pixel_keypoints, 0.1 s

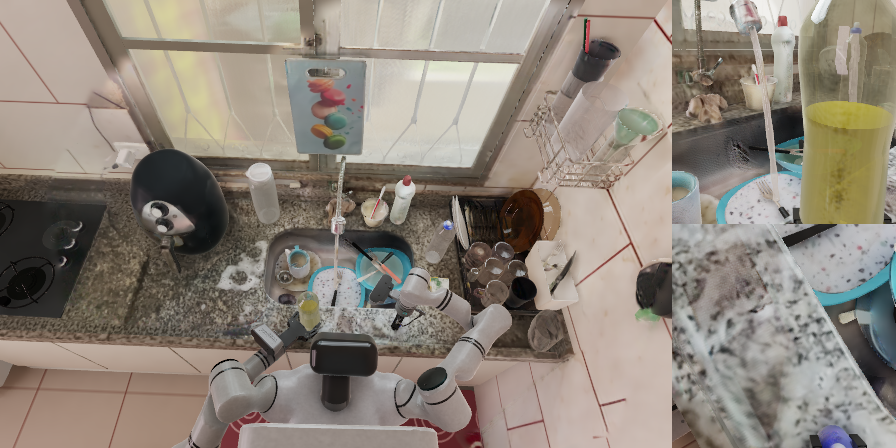R 204 327 1292, -2 54 84, 53 -71 47, 29. L -87 314 1273, 64 -42 65, 74 57 -36, 61. Camera 1281, 2 -54 -84

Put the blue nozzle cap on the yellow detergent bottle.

R567628500559653503563641498 L457675502490652504477632499
